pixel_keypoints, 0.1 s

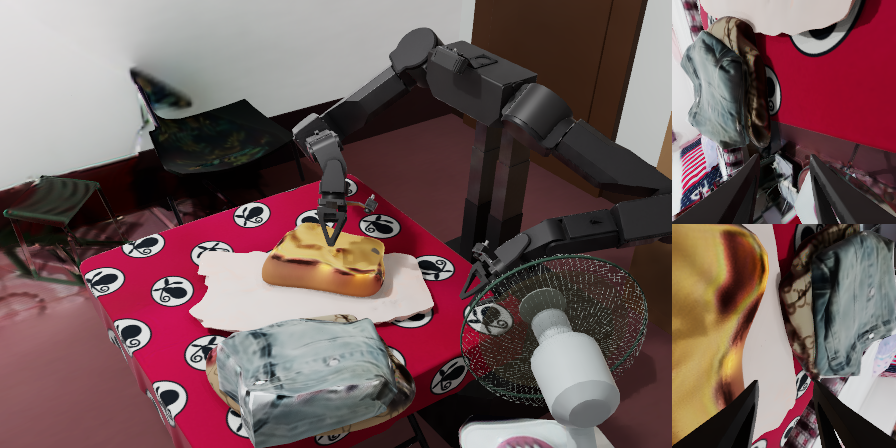R -13 38 1837, -6 99 -16, -6 -16 -99, 42. L 296 167 1729, -74 66 14, 59 54 61, 39. Camera 1230, 0 -83 -56

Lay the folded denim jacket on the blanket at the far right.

R496464484494543486492537482 L674560500637620499627603501
